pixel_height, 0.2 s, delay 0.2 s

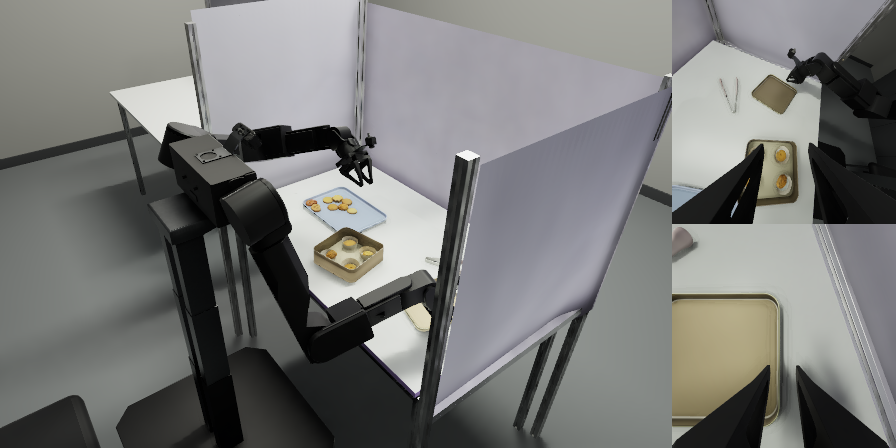R 314 1025 1029, 47 87 18, 35 0 -94, 29. L 90 762 1345, 48 63 -61, -61 -27 -75, 49. Camera 1075, 0 56 83, 100 0 0

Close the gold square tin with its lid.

R445318041500500500501 L365182314500500500501
